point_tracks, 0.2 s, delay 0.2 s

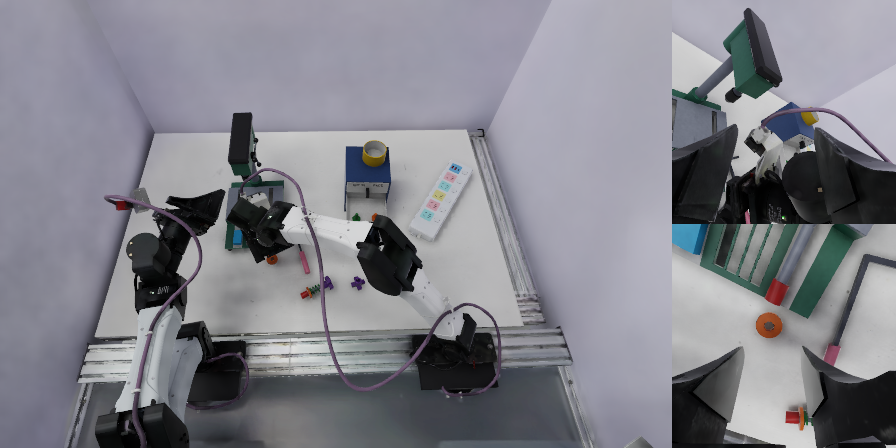R -173 69 988, -24 10 97, 87 -42 26, 55. L -279 -57 817, 22 -89 40, 61 -20 -77, 76. Camera 954, 1 -51 -86
0: (275.2, 247.6, 0.872)
1: (258.8, 255.7, 0.978)
2: (284.2, 243.4, 0.998)
10: (190.1, 247.6, 0.769)
11: (218.4, 192.6, 0.780)
12: (203.2, 203.4, 0.854)

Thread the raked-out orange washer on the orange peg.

0: (275.2, 249.7, 0.877)
1: (259.5, 260.0, 0.982)
2: (284.2, 247.0, 1.003)
10: (190.2, 247.7, 0.769)
11: (218.4, 192.6, 0.780)
12: (203.2, 203.4, 0.854)
